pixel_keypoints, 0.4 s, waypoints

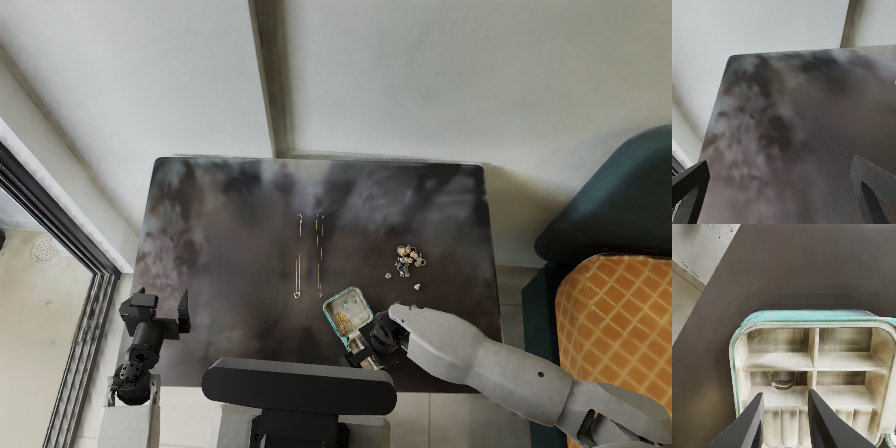R 94 289 1232, -10 48 87, -57 -74 35, 26. L -366 149 1165, 5 -70 72, 100 8 2, 89. Camera 1276, 1 -44 -90

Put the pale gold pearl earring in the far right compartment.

R556653493552690494541667493 L313676500
